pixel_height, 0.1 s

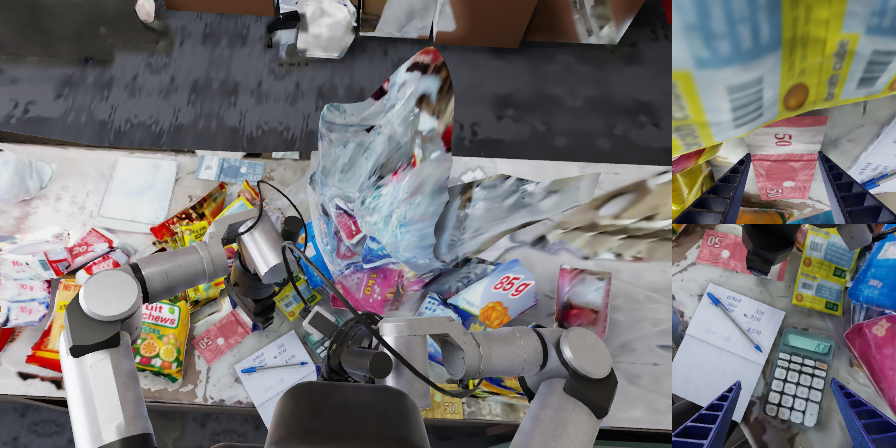R -2 987 209, -42 87 28, 56 0 83, 84. L -185 1088 292, -20 96 -18, 66 0 -75, 64. Camera 1100, 1 91 42, 100 -1 0

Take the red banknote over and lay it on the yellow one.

R331347113500500500501 L245314035500497500490
